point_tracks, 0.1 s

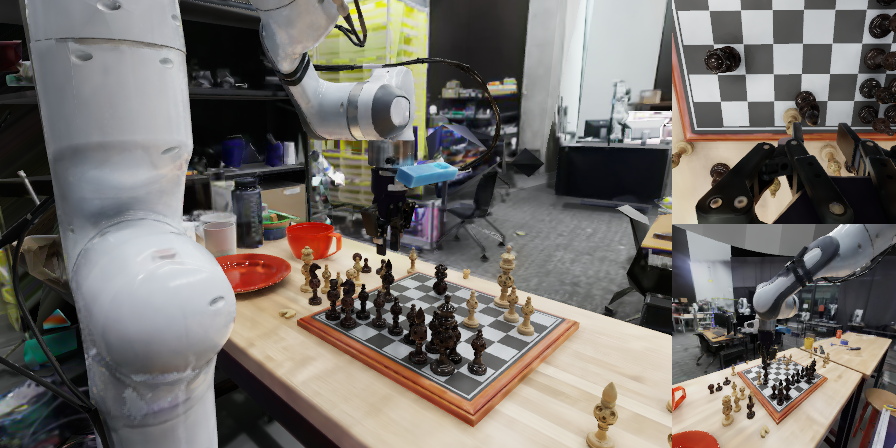R 106 48 843, 1 97 25, -75 17 -64, 34. Camera 395, -1 -97 -25
0: (389.6, 188.8, 0.814)
1: (397.3, 244.9, 0.861)
2: (379.3, 250.6, 0.826)

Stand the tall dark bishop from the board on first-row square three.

0: (389.8, 198.9, 0.818)
1: (397.6, 254.0, 0.866)
2: (379.6, 260.2, 0.831)
